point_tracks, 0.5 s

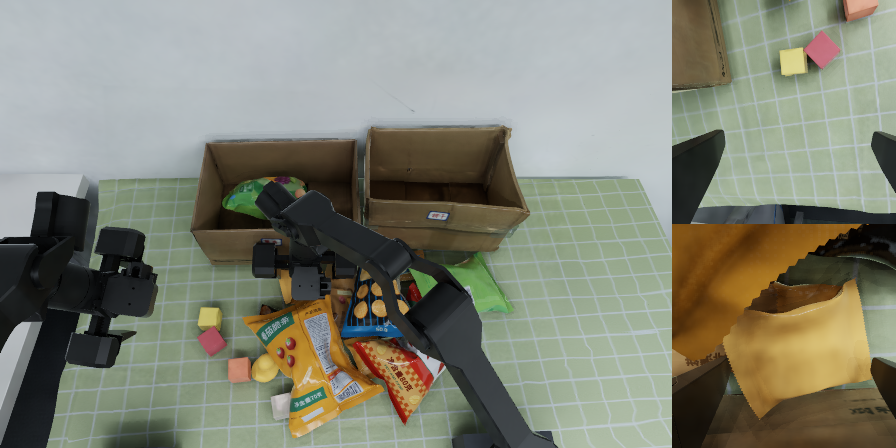R -63 99 908, -10 47 88, -99 -2 -10, 86. L -303 118 704, 17 28 94, -13 96 -26, 86. Camera 878, 0 -50 -87
0: (306.0, 248.6, 0.802)
1: (330.6, 274.7, 0.913)
2: (276.2, 274.3, 0.902)
10: (81.4, 289.6, 0.591)
11: (127.4, 337.2, 0.690)
12: (144.3, 267.3, 0.718)

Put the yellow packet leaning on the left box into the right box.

0: (290.6, 250.2, 0.802)
1: (314.6, 274.3, 0.916)
2: (260.1, 273.2, 0.902)
10: (81.5, 289.6, 0.591)
11: (127.5, 337.3, 0.690)
12: (144.4, 267.3, 0.718)
